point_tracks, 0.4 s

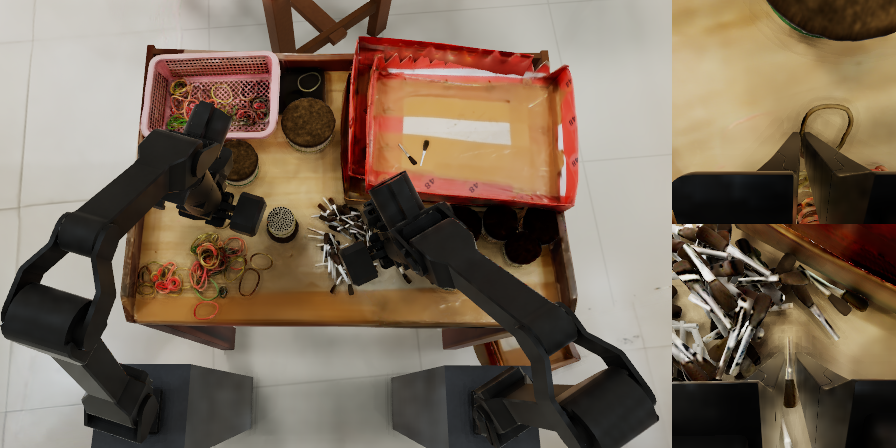R 88 30 901, -16 -1 99, 90 -41 14, 5. L -206 -13 912, -1 29 96, 96 28 -8, 2. Camera 882, 2 -30 -95
0: (410.3, 245.6, 0.783)
1: (382.0, 244.9, 0.899)
2: (395.3, 238.7, 0.903)
10: (196.5, 191.0, 0.797)
11: (219.6, 217.9, 0.911)
12: (207.3, 214.2, 0.913)

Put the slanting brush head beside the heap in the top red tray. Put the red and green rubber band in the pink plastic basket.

0: (419.9, 247.6, 0.740)
1: (390.1, 246.7, 0.857)
2: (402.3, 240.9, 0.860)
10: (189.6, 180.5, 0.758)
11: (214.1, 210.0, 0.872)
12: (201.6, 206.3, 0.874)
